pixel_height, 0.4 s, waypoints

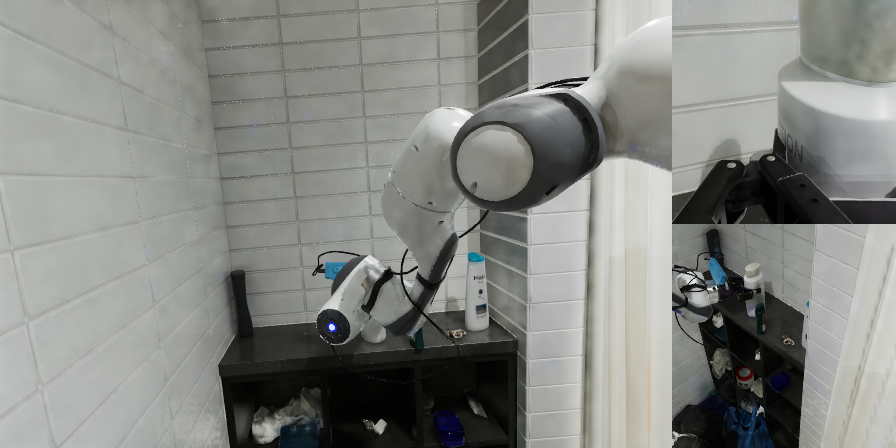R 76 319 883, 30 15 94, 95 0 -30, 63. Camera 738, -1 13 99, 100 7 0

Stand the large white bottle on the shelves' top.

R372293416499499500460
